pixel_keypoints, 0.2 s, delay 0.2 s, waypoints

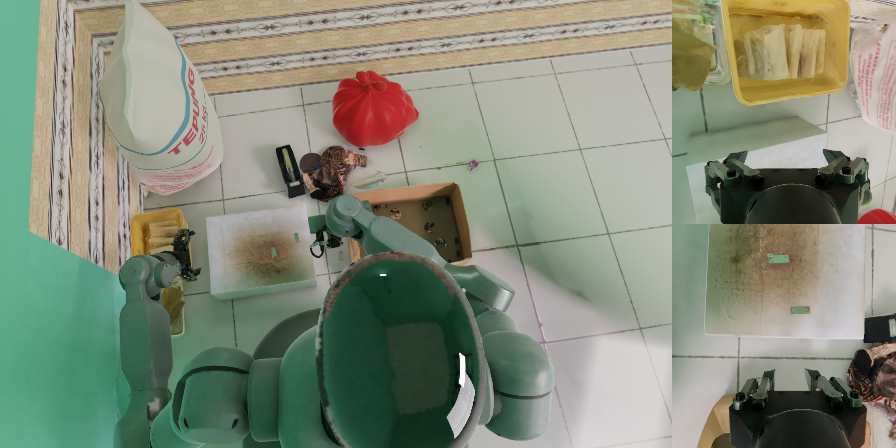R -27 37 1428, -18 19 97, -19 -97 16, 38. L -385 74 1379, 14 -14 98, -12 -99 -12, 97. Camera 1509, 2 -31 -95

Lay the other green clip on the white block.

R505521535502546532498519533 L344553500
